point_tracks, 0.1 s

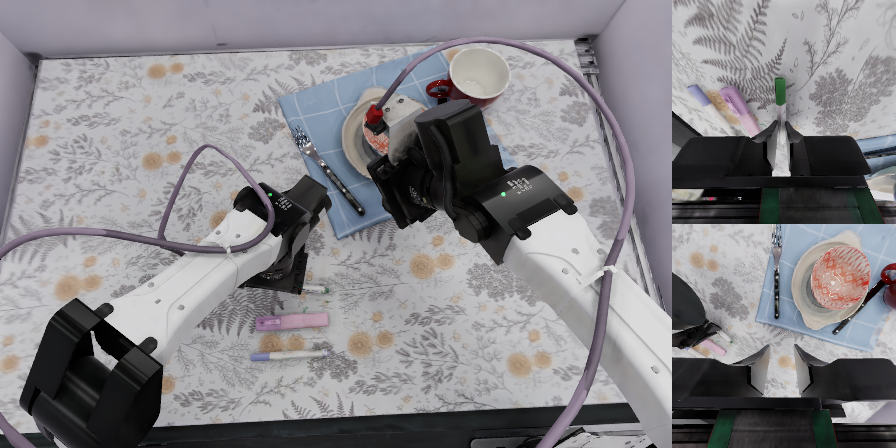R 89 -44 643, -40 -20 89, 78 -59 22, 37. L -74 101 730, -17 41 90, 12 -89 43, 11. Camera 746, 0 -32 -95
0: (448.2, 208.5, 0.536)
1: (382.1, 205.5, 0.637)
2: (411.1, 183.4, 0.649)
10: (298.2, 260.7, 0.623)
11: (293.3, 275.8, 0.737)
12: (290.3, 293.7, 0.724)

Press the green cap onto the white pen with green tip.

0: (448.1, 207.1, 0.535)
1: (382.0, 203.3, 0.636)
2: (411.2, 181.0, 0.648)
10: (296.7, 263.9, 0.625)
11: (288.8, 283.0, 0.735)
12: (286.9, 294.4, 0.726)
